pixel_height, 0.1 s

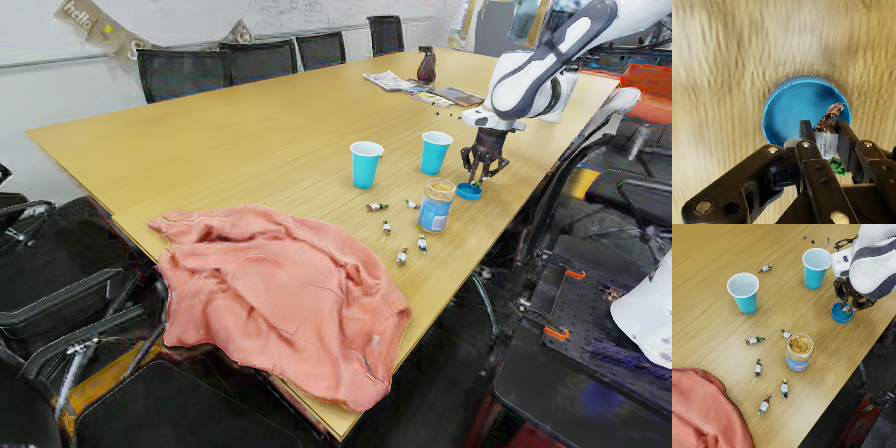R 436 486 879, -2 100 -3, 76 -1 -65, 21. Camera 533, 3 60 80, 100 -5 0

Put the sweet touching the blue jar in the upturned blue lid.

R476179052504500498479
